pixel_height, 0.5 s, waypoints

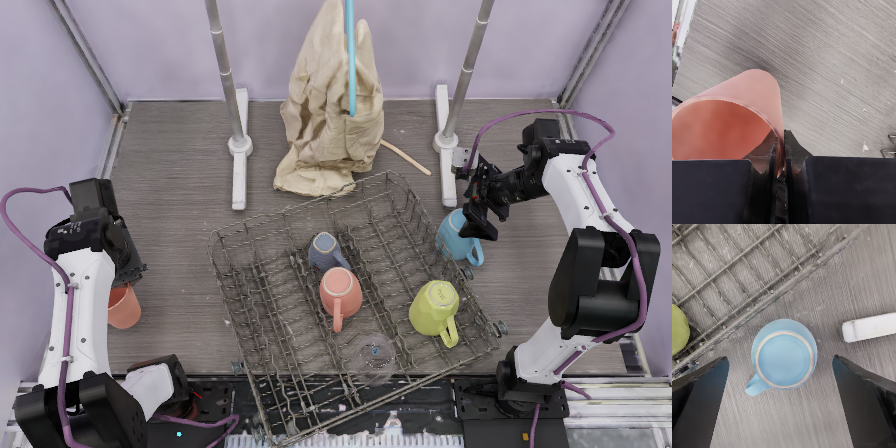R 238 834 497, -69 70 17, 23 -1 97, 88. L -396 826 357, -31 90 29, 86 13 49, 5. Camera 977, -2 87 49, 100 2 0

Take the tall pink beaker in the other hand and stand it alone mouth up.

R467218124499510501501 L130283134501500493495
